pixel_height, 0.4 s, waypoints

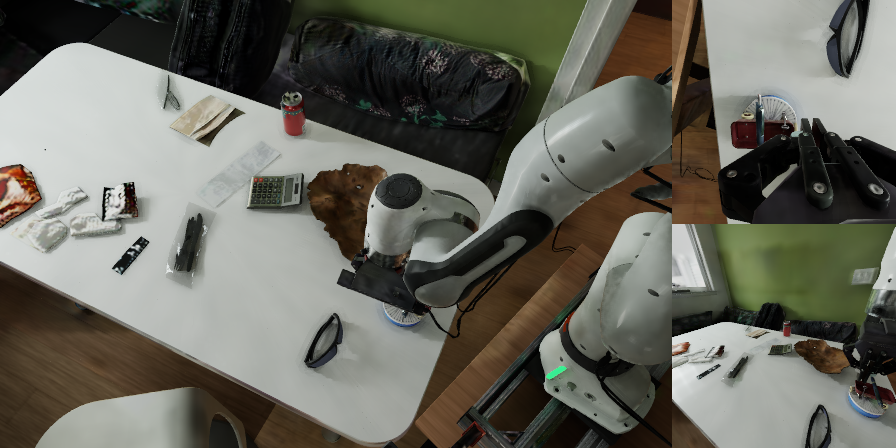R 81 979 493, -2 100 2, -91 -3 42, 9. Camera 1135, -1 83 55, 100 1 0

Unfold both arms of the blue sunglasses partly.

R331314105497500497491
